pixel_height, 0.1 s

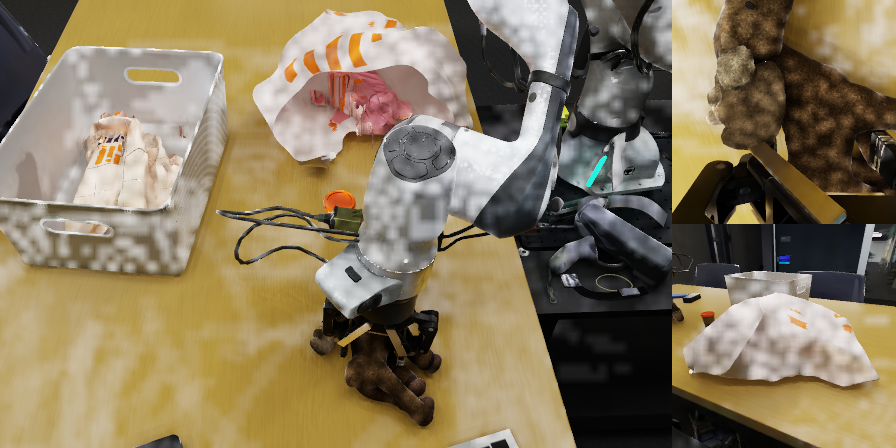R 51 721 412, -8 99 -7, 98 7 -17, 67. Camera 764, 0 74 67, 100 0 0

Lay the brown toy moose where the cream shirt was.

R373358037499500499499
